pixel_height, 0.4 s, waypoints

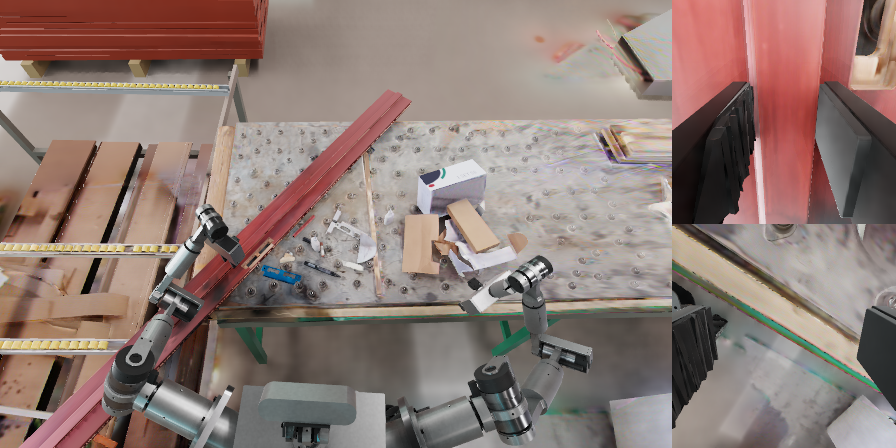R 441 1121 435, -1 97 24, 82 -13 55, 72. L -336 1181 590, 2 100 1, 80 -1 -60, 30. Camera 1238, 1 85 53, 100 -2 0

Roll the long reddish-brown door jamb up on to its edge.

R473299117 L230262056500480501470
